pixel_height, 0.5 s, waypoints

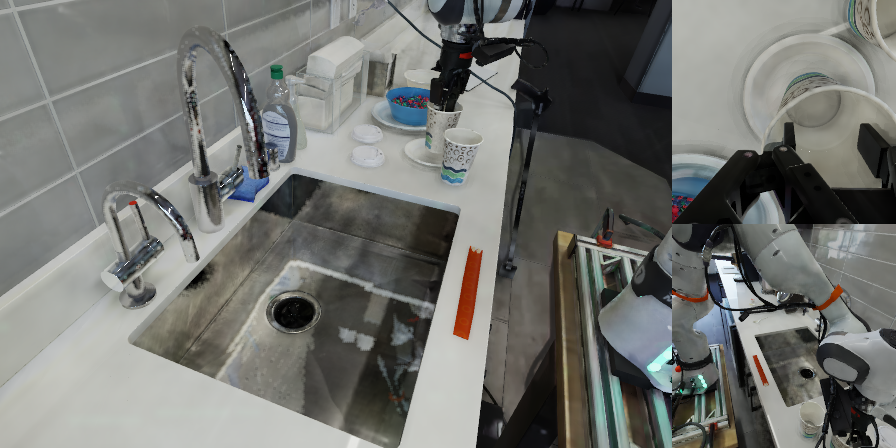R 282 395 972, 0 100 0, -68 0 -73, 51. Camera 693, 3 61 79, 100 -4 0

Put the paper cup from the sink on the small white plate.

R444112297500501500499
